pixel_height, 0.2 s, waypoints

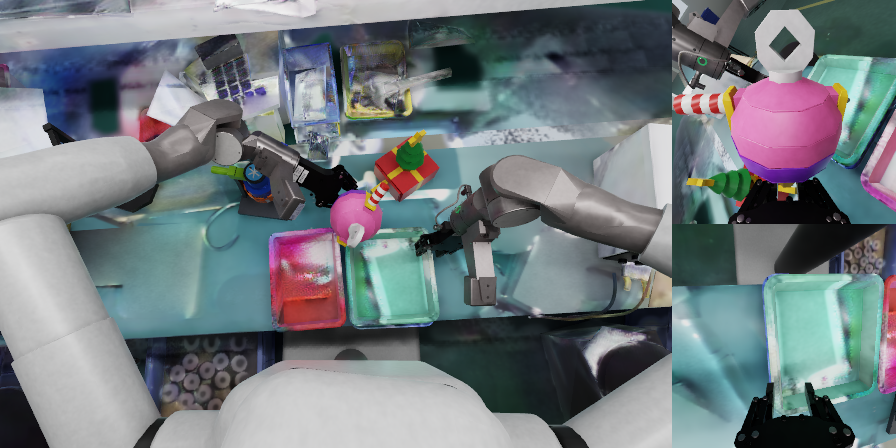R 169 752 147, -24 96 -14, -97 -24 0, 37. L 12 680 239, 82 50 -29, -57 60 -57, 20. Camera 855, -3 96 27, 100 4 0

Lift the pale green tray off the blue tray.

R430251103500500500499 L352195175491494503480
